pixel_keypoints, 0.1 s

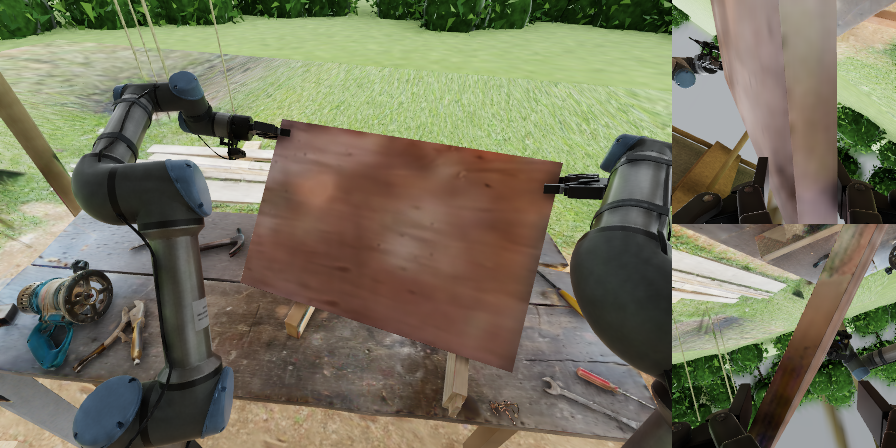R 498 -92 735, -82 -9 56, -56 32 -77, 72. L -146 -274 951, 99 14 1, 0 -8 100, 42. Camera 844, 0 -76 -65

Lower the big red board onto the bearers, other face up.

R772443518707437512707448520 L417360511456371506453366516
